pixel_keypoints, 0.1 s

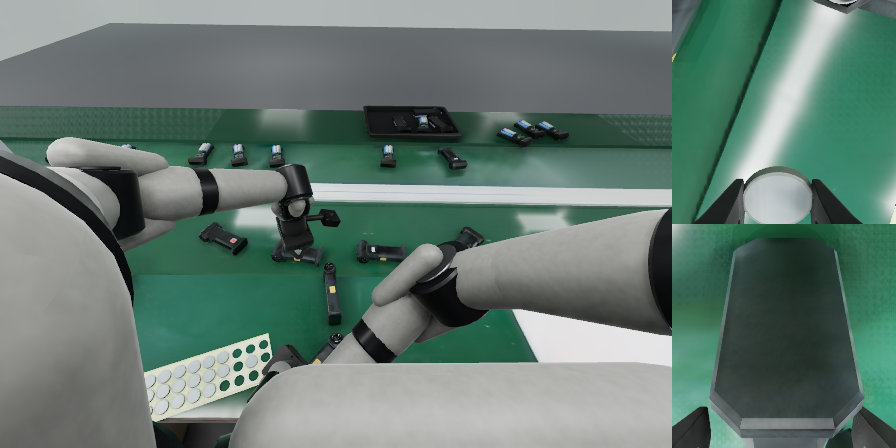R -60 317 571, 28 41 87, -73 -50 47, 53. L -98 71 691, -1 69 72, 37 67 -64, 25. Base. Camera 687, 1 -69 -72

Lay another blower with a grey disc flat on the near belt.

R446732499477733517466716482 L457492500465549504460534497 B500500500
